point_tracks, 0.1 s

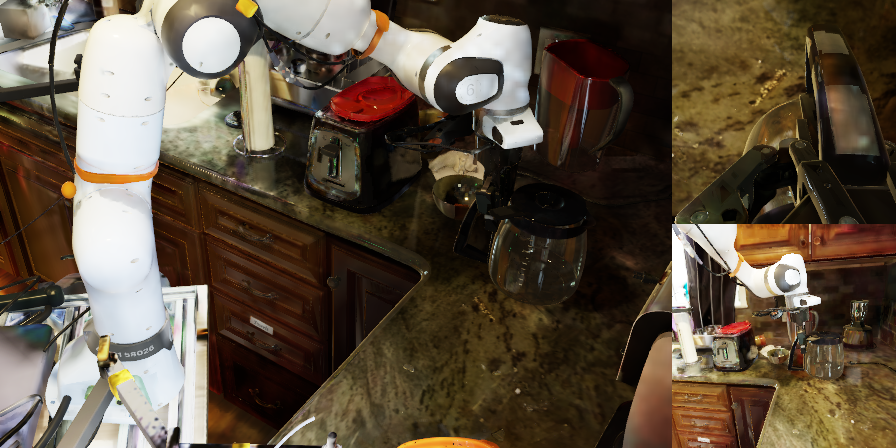R 273 -9 1306, 7 86 51, 50 -47 73, 34. Camera 902, 0 -81 -58
0: (498.7, 155.4, 1.245)
1: (490.1, 226.4, 1.287)
2: (501.2, 211.8, 1.326)

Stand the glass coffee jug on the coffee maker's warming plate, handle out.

0: (499.6, 151.7, 1.186)
1: (496.6, 220.6, 1.242)
2: (501.1, 214.5, 1.256)
